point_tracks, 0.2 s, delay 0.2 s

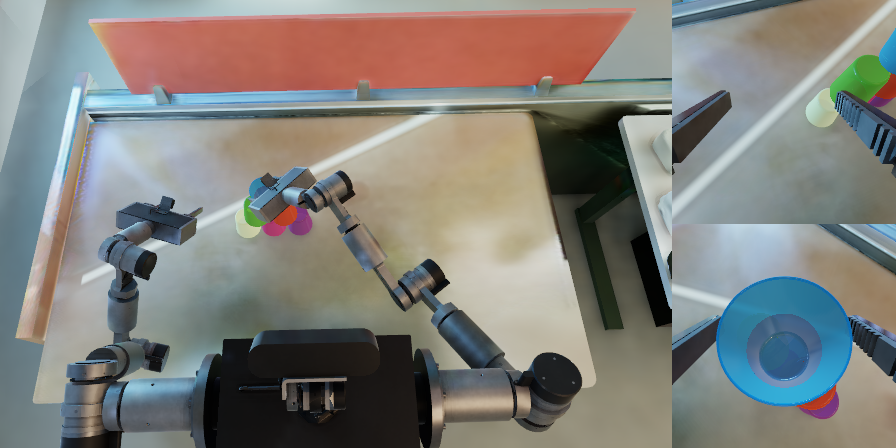R -197 -94 1245, -49 -14 86, 70 -66 28, 83. L -396 -45 1203, 19 -32 93, 96 26 -10, 73. Camera 1367, 1 -38 -92
0: (280.4, 193.3, 1.141)
1: (249.2, 201.7, 1.230)
2: (277.5, 177.6, 1.259)
10: (160.5, 221.0, 1.092)
11: (201.7, 211.5, 1.199)
12: (169.0, 202.4, 1.208)

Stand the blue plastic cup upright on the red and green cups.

0: (280.1, 192.0, 1.134)
1: (247.6, 201.6, 1.221)
2: (278.4, 175.3, 1.253)
10: (160.5, 221.0, 1.092)
11: (201.5, 211.4, 1.199)
12: (169.2, 202.4, 1.208)
